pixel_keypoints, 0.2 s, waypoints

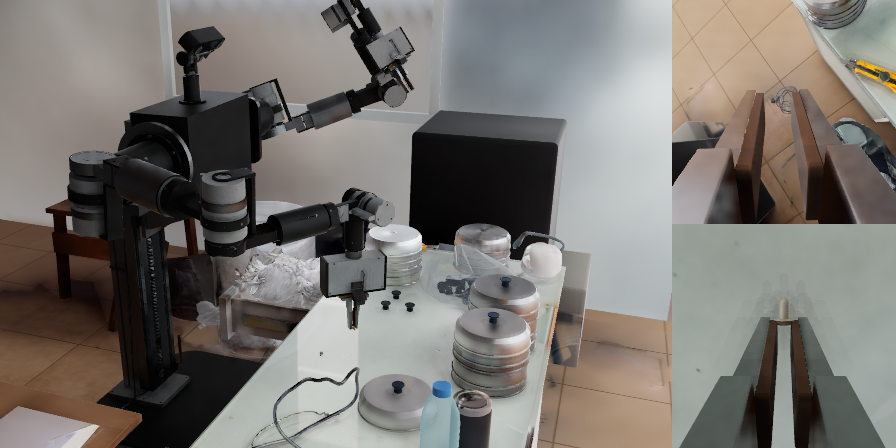R 38 224 1738, -1 94 34, -95 10 -30, 5. L 214 -401 2238, 53 84 9, -76 52 -39, 11. Camera 852, 0 -94 -34

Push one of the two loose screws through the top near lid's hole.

R518569501522640501514642502 L551244500570299501575294499
